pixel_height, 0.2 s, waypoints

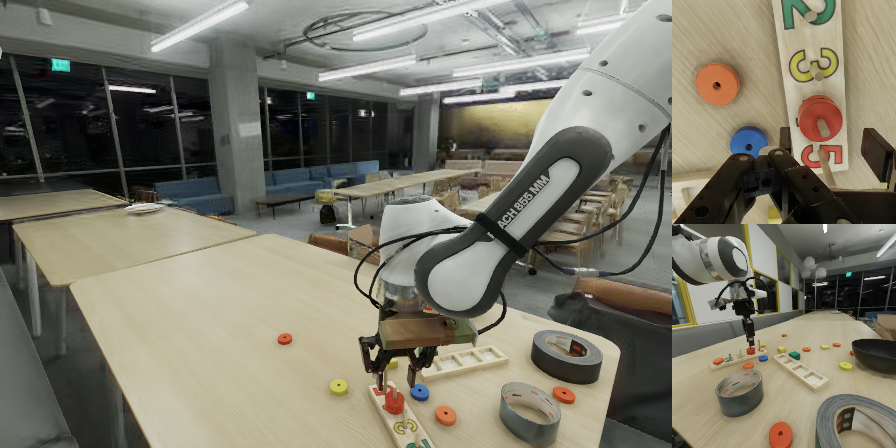R 102 434 508, -3 100 2, -99 -2 -14, 53. Camera 500, 0 25 97, 100 2 0

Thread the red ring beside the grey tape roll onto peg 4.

R433364095498498497525
